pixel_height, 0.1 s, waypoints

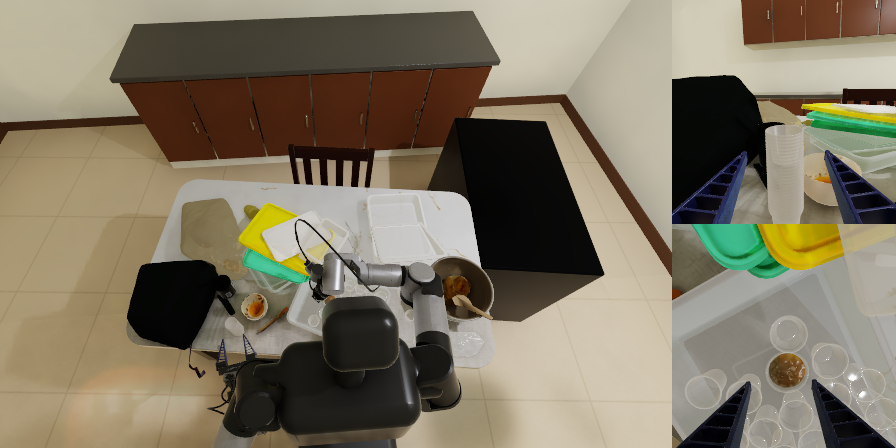R -41 1226 436, -17 97 17, 72 1 70, 55. L -361 1201 257, -24 -26 94, 97 0 25, 70. Camera 1330, 0 85 52, 100 0 0

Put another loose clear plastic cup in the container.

R326292105501500500499 L234339128500501500501
